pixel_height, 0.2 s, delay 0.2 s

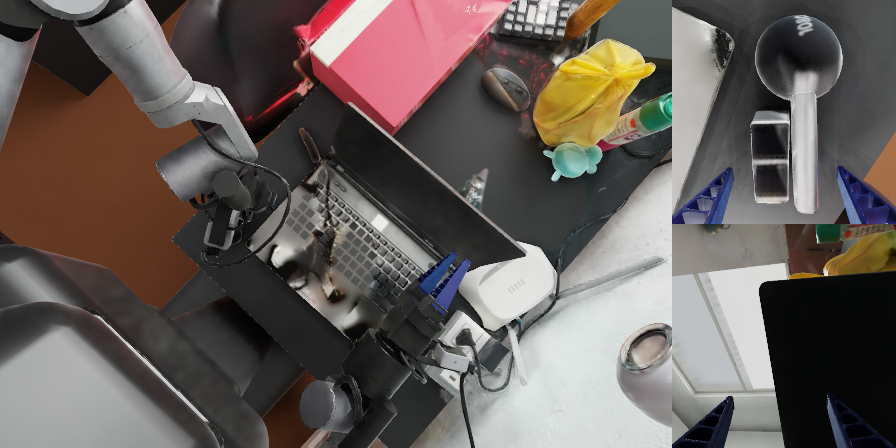R 192 636 -12, 66 -14 74, 1 98 17, 62. L -163 851 106, -4 99 -12, -96 0 29, 71. Camera 873, 2 100 7, 100 -2 0

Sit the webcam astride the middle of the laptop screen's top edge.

R458262236500500500501 L246201017499499500460
